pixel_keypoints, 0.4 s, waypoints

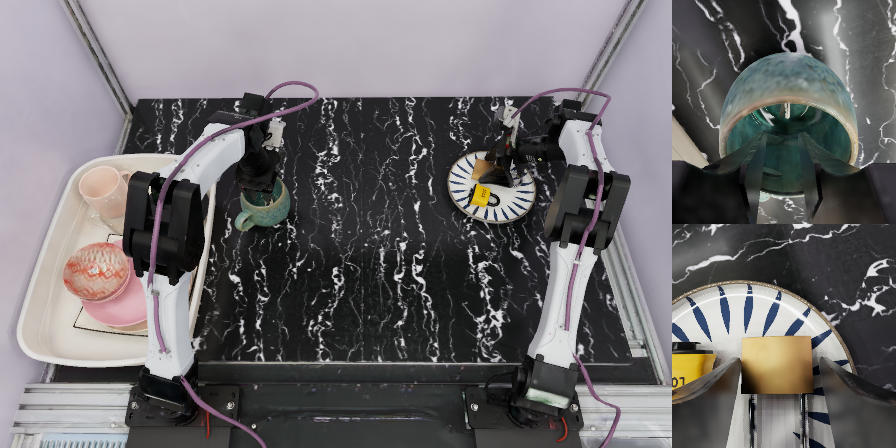R 350 -133 1158, -81 3 59, 34 -79 51, 65. L -162 -65 1081, 8 25 96, 97 22 -14, 30. Camera 962, -2 -51 -86

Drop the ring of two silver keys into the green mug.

R702409503644438498651395502 L412427500436459500416452500
